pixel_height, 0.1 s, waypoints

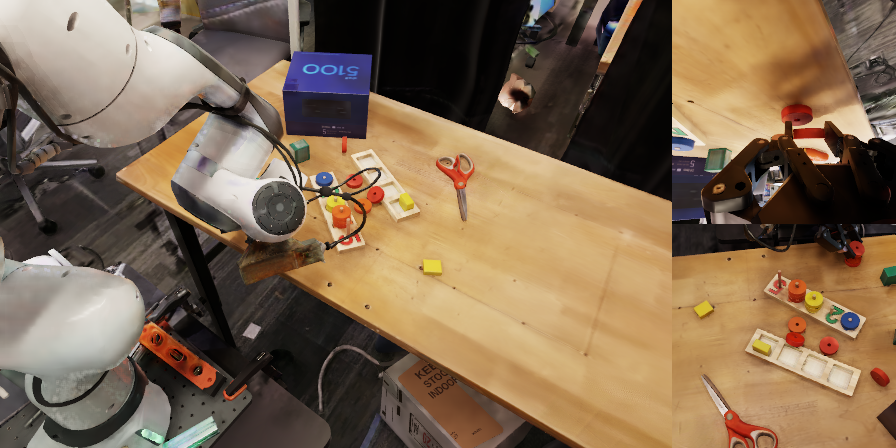R -158 668 610, -25 74 62, -93 -1 -36, 35. Camera 698, 0 75 67, 100 0 0

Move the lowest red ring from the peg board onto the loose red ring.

R258216030501500499465
